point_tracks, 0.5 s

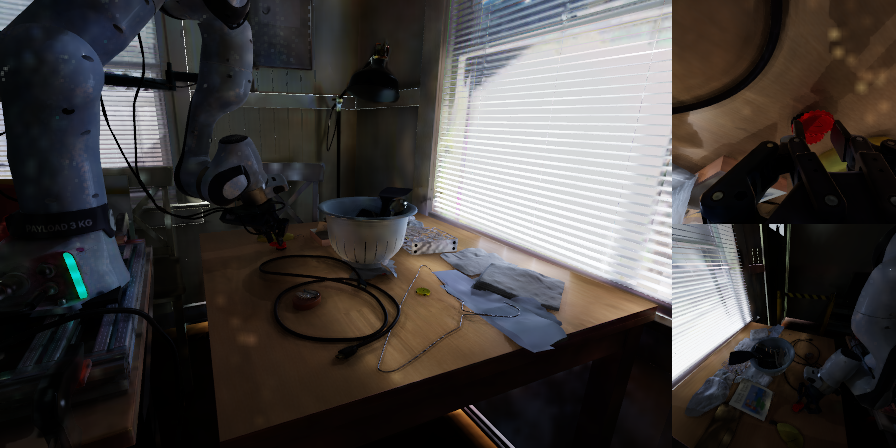R -183 50 1055, 18 74 65, -92 -12 38, 31. Camera 373, 1 -96 -28
0: (262.8, 210.2, 0.977)
1: (282.5, 241.6, 1.046)
2: (268.2, 239.4, 1.065)

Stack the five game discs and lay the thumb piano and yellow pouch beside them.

0: (264.5, 209.2, 0.982)
1: (280.9, 238.6, 1.059)
2: (275.3, 237.7, 1.068)
